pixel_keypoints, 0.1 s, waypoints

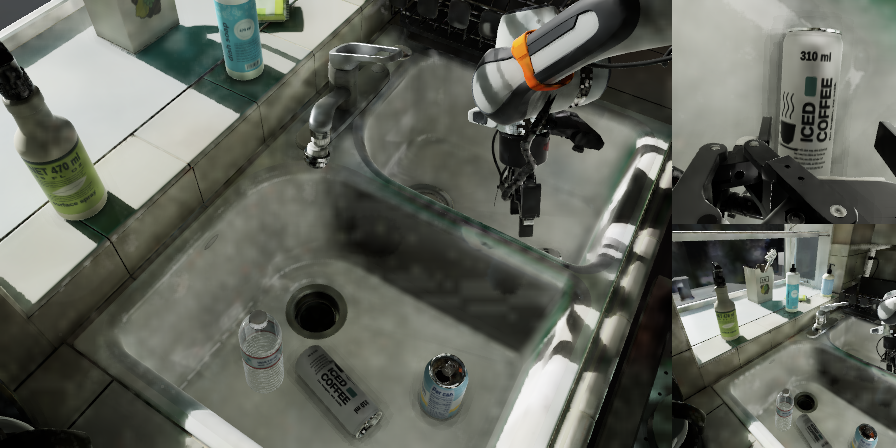R 316 -2 952, 12 88 47, -10 48 -87, 77. Camera 668, 0 -60 -80

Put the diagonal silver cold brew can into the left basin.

R685434521677506521688550519
